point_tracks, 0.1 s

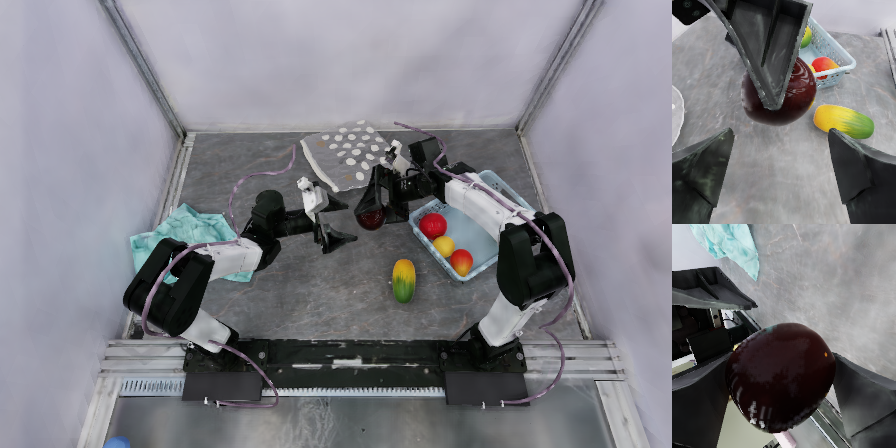R 82 -27 904, -78 20 60, 63 28 73, 83. L 26 -8 885, 98 -18 13, 22 84 -50, 89. Camera 950, -3 -50 -87
0: (413.3, 201.9, 0.832)
1: (357.1, 206.8, 0.866)
2: (380.5, 219.2, 0.941)
10: (297.7, 229.9, 0.870)
11: (352.4, 240.3, 0.858)
12: (341.7, 202.7, 0.912)

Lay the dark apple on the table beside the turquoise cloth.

0: (413.3, 201.9, 0.832)
1: (357.9, 207.2, 0.869)
2: (379.9, 218.8, 0.939)
10: (312.1, 228.9, 0.873)
11: (366.9, 237.7, 0.864)
12: (354.1, 200.9, 0.918)
